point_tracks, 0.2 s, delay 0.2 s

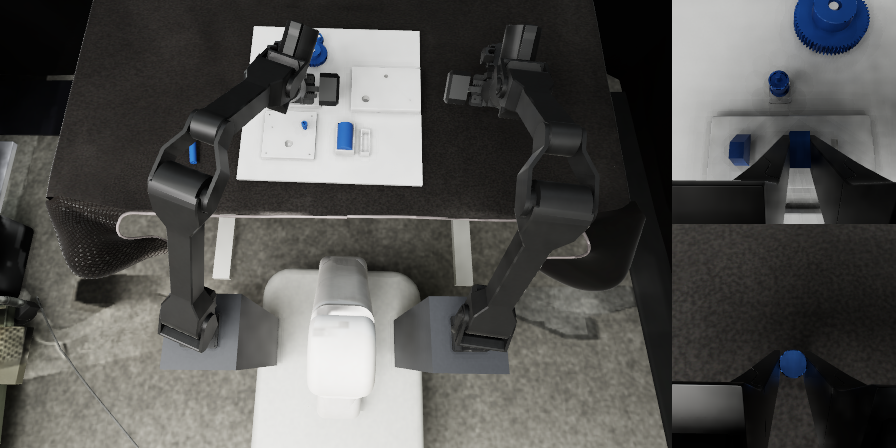R 314 -275 918, 7 -26 96, 99 13 -4, 13. L -86 -285 929, 1 -25 97, 100 5 0, 9. Camera 838, 0 -29 -96
0: (501.7, 92.0, 0.802)
1: (477.3, 92.6, 0.918)
2: (492.9, 94.5, 0.917)
10: (289.3, 87.4, 0.813)
11: (302.6, 90.6, 0.929)
12: (288.9, 89.9, 0.929)

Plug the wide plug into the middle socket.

0: (501.7, 91.9, 0.802)
1: (478.5, 92.8, 0.918)
2: (491.7, 94.3, 0.917)
10: (288.6, 91.2, 0.820)
11: (301.2, 92.8, 0.936)
12: (290.4, 92.4, 0.936)
